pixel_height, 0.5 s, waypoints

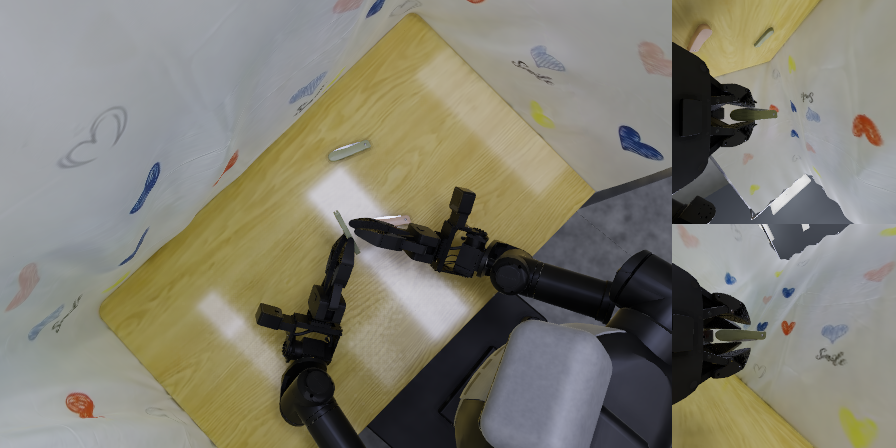R 39 1211 131, -94 -29 19, -19 89 41, 47. L 23 1218 106, 30 -35 89, 21 -88 -42, 25. Camera 1412, 0 99 11, 100 0 0

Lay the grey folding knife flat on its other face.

R346227207499499499499 L348241194500500500478
